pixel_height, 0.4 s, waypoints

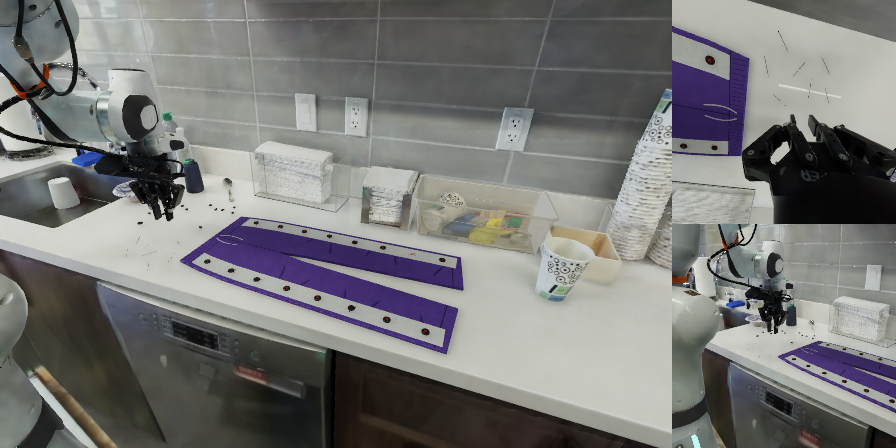R -440 415 786, -3 100 3, -98 -3 18, 29. Camera 481, 1 49 87, 100 -1 0

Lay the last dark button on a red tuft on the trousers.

R137210044497496496499
